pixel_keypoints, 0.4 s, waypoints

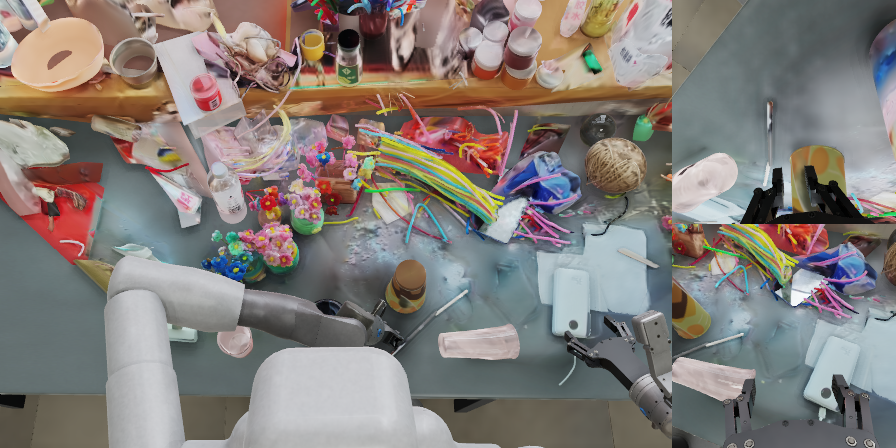R 446 186 1107, -30 -49 82, 94 -32 15, 72. L 104 211 1241, 34 17 93, -75 -55 37, 21. Camera 1315, 0 -36 -93

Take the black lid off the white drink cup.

L539607419536605430559623431
